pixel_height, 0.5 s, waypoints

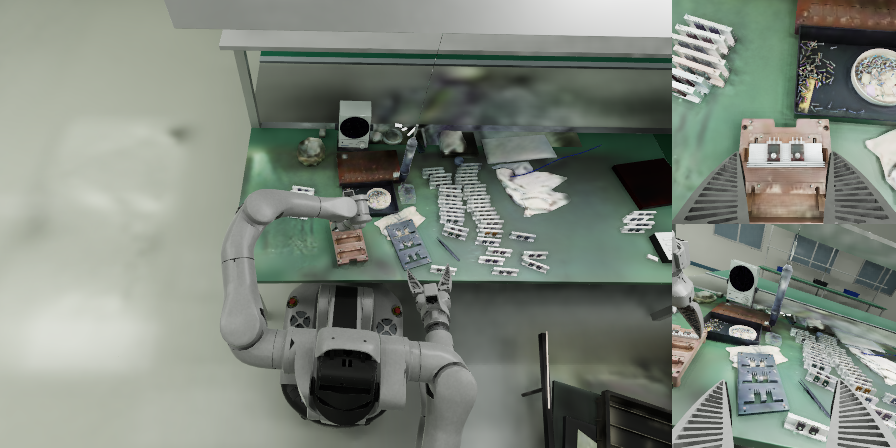R 330 1199 528, 8 37 93, 95 -30 3, 119. L 65 1318 761, -7 93 35, 98 0 19, 99. Camera 1378, 2 86 51, 100 -2 0

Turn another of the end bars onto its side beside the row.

R428270179500500500499 L342222085504503500506
